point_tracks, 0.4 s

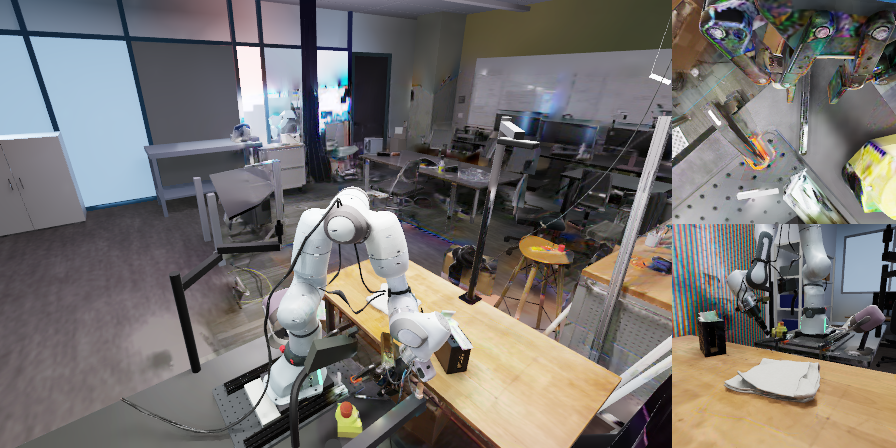R 152 558 1132, -50 77 39, -9 40 -91, 40. Camera 1000, 0 -92 -40
0: (401.0, 366.8, 1.085)
1: (380.5, 380.9, 1.160)
2: (381.0, 395.9, 1.105)

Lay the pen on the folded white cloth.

0: (392.7, 374.8, 1.100)
1: (373.1, 388.2, 1.175)
2: (373.3, 403.4, 1.120)
